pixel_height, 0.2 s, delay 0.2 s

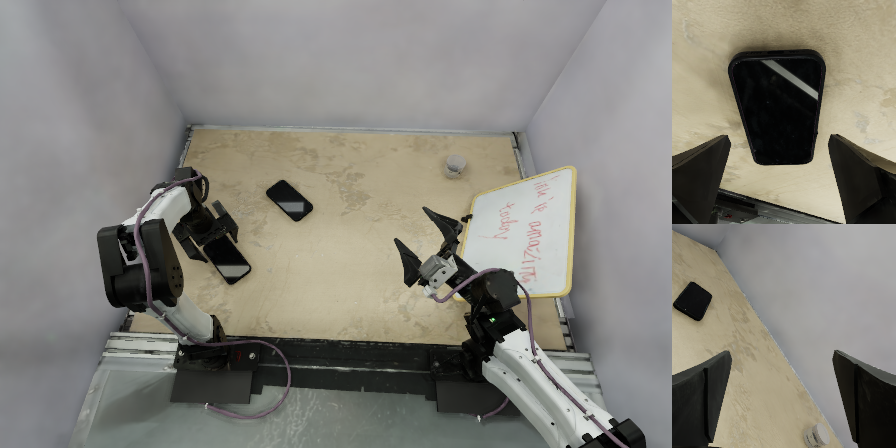R 157 650 354, -74 -20 65, 56 -72 41, 88. L -326 860 411, -4 100 8, 77 -2 63, 88. Camera 910, -1 87 49, 100 1 0

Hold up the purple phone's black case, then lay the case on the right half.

R396228283541471484500 L219245052500498498500
